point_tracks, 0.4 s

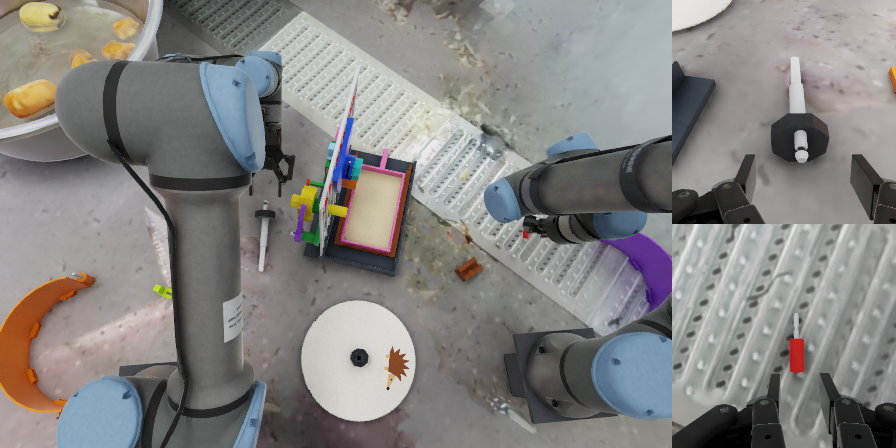R 486 18 970, 5 10 99, 95 29 -7, 28. L -173 -76 996, -5 95 32, -100 -5 -1, 65. Camera 973, 3 -34 -94
0: (563.5, 227.0, 0.850)
1: (527.8, 228.4, 0.971)
2: (547.8, 234.3, 0.968)
10: (265.7, 144.3, 0.957)
11: (248.6, 192.5, 0.995)
12: (283.2, 194.2, 0.996)

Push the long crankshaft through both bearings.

0: (563.5, 226.9, 0.850)
1: (527.8, 228.4, 0.971)
2: (547.8, 234.3, 0.968)
10: (265.4, 154.1, 0.963)
11: (247.2, 201.6, 1.001)
12: (284.2, 203.4, 1.002)
